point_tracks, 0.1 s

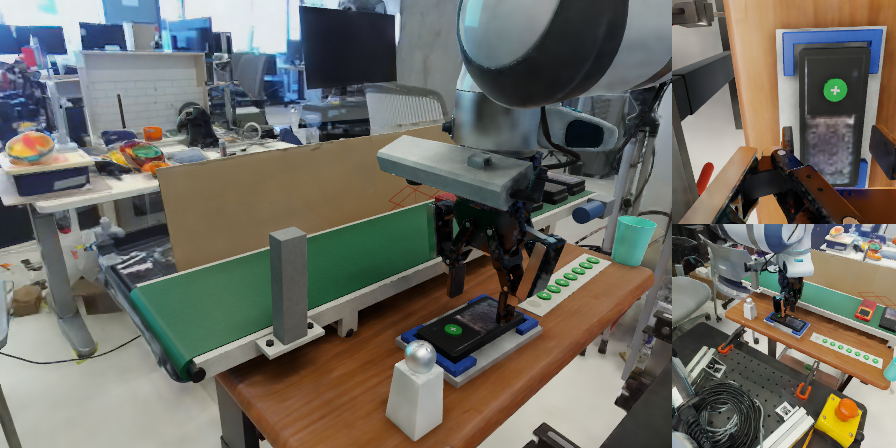R 152 83 467, 0 93 37, -58 -30 76, 60. Camera 295, 2 -93 -37
0: (493.4, 194.6, 0.423)
1: (511.9, 319.1, 0.437)
2: (449.8, 286.7, 0.497)

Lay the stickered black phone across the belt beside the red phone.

0: (488.3, 206.8, 0.429)
1: (512.2, 333.2, 0.438)
2: (438.0, 293.0, 0.508)
